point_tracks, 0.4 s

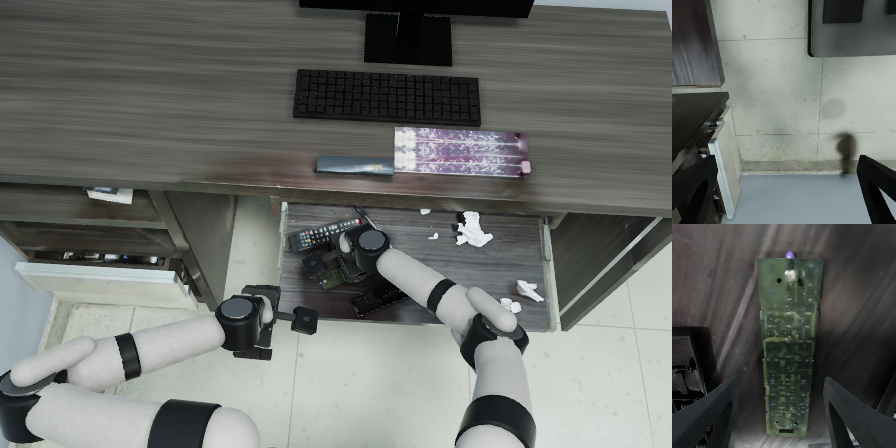R 37 96 1350, 0 47 88, -38 -82 43, 55. L -141 203 1160, 0 46 89, -9 89 -45, 89. Camera 1282, 1 -46 -89
0: (354.7, 243.4, 1.244)
1: (359.8, 282.2, 1.333)
2: (346.3, 253.2, 1.366)
10: (253.6, 310.5, 1.053)
11: (256.9, 360.0, 1.135)
12: (265.5, 304.2, 1.185)

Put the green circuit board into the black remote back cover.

0: (353.8, 245.8, 1.257)
1: (358.9, 283.4, 1.348)
2: (345.1, 254.2, 1.379)
10: (254.7, 310.3, 1.052)
11: (257.9, 359.9, 1.135)
12: (266.5, 304.1, 1.184)
